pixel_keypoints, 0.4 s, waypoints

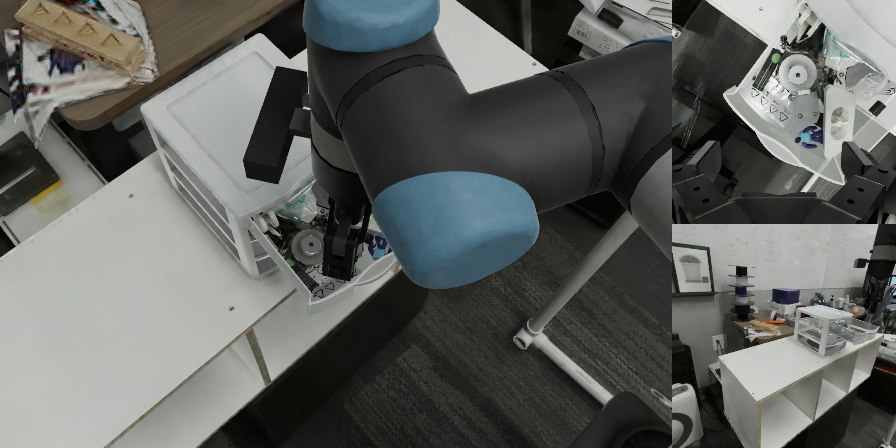R 17 2 618, -1 46 89, 23 -87 45, 85. Camera 785, 1 -45 -89

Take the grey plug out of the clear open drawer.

R511389543503561536512423535
